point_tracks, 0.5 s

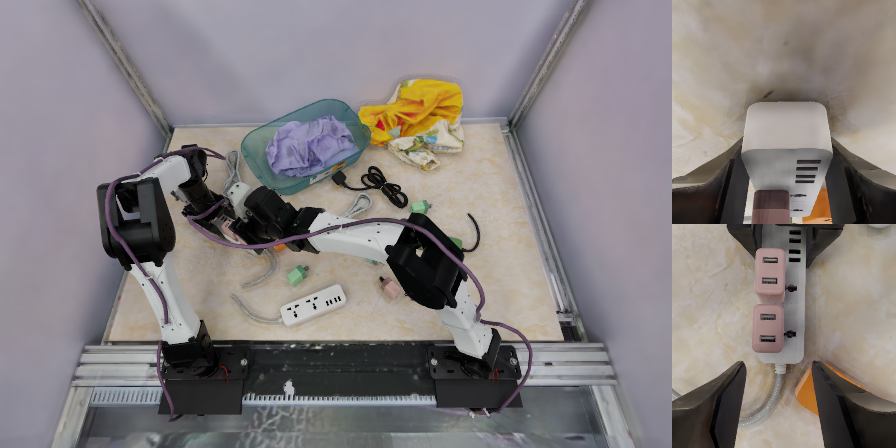R -204 22 858, -68 -5 73, 49 -77 41, 51. L -312 8 975, 6 52 85, 53 -74 41, 49. Camera 857, -3 -49 -87
0: (281.5, 236.1, 0.770)
1: (245.7, 243.8, 0.843)
2: (262.4, 221.9, 0.872)
10: (209.9, 202.5, 0.872)
11: (233.7, 217.8, 0.989)
12: (217.6, 235.9, 0.961)

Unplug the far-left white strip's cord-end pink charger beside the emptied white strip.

0: (280.3, 236.8, 0.770)
1: (244.2, 244.4, 0.842)
2: (261.2, 222.2, 0.872)
10: (208.3, 202.2, 0.871)
11: (226.5, 222.3, 0.980)
12: (220.4, 229.6, 0.969)
